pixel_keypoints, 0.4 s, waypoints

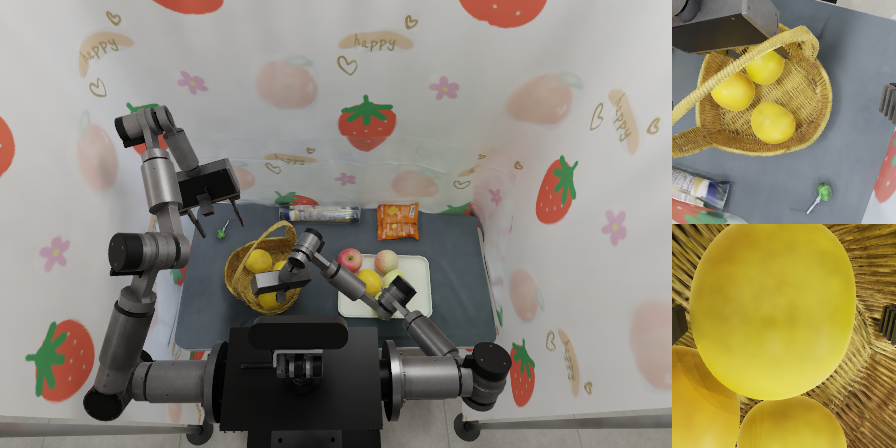R -206 218 1263, -36 41 84, -90 9 -43, 87. L -288 8 1007, 17 71 68, -95 29 -6, 92. Camera 1296, 2 -46 -89

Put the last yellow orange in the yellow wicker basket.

R466577446470595450434589451 L368450500365514500408495500
